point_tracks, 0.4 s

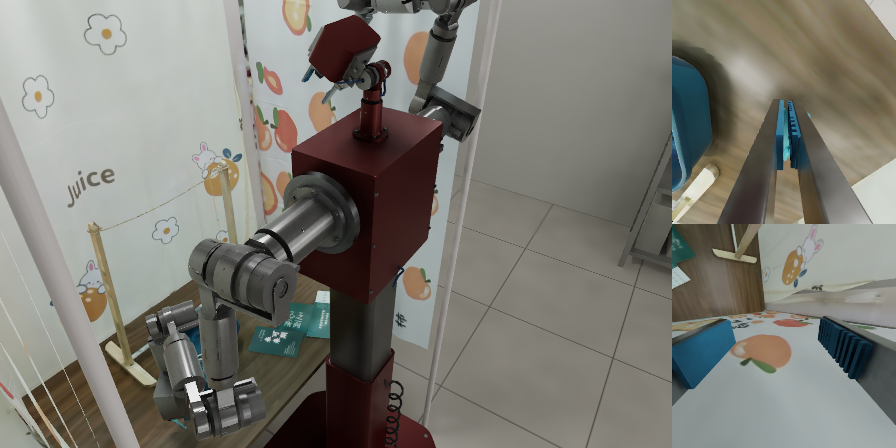R -55 -381 1423, -48 50 72, -66 -74 7, 74. L -354 454 1216, 8 81 58, 4 58 -82, 4. Camera 1142, 0 -82 -58
0: (336.9, 57.2, 1.336)
1: (327.5, 100.8, 1.420)
2: (305.4, 76.5, 1.427)
10: (175.8, 381.6, 1.146)
11: (187.8, 417.6, 1.206)
12: (189.8, 408.8, 1.225)

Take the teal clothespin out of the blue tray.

0: (336.8, 57.2, 1.336)
1: (327.5, 100.7, 1.420)
2: (305.4, 76.5, 1.427)
10: (175.5, 382.6, 1.145)
11: (187.7, 417.8, 1.206)
12: (189.5, 410.4, 1.223)
